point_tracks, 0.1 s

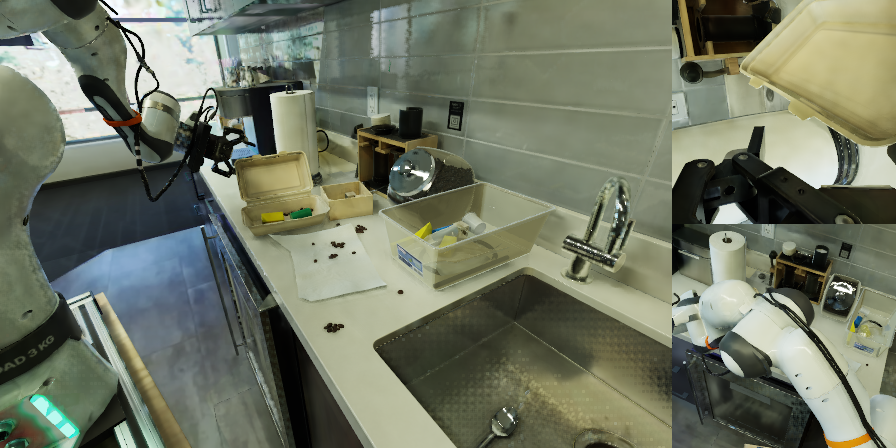R -267 -204 1038, 85 21 47, -38 88 29, 88. Camera 593, -6 -89 -46
0: (212.0, 147.0, 0.981)
1: (256.6, 143.2, 1.022)
2: (246.1, 175.1, 1.054)

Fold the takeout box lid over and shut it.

0: (207.4, 139.0, 0.911)
1: (255.5, 135.2, 0.951)
2: (244.4, 169.9, 0.981)
